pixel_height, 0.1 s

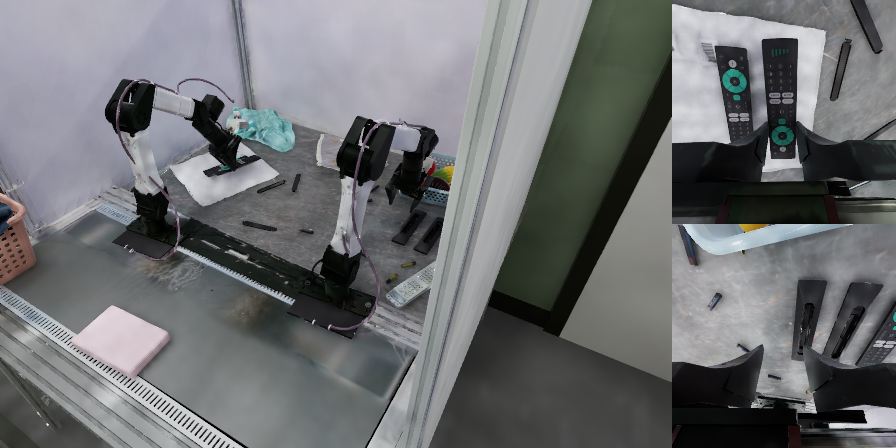R 201 823 1099, 3 95 30, 86 13 -50, 61. L -373 835 1345, 47 85 24, 65 -15 -75, 44. Camera 902, 0 64 77, 100 0 0

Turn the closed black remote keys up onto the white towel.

R408209065492502495501 L228161076510503505456
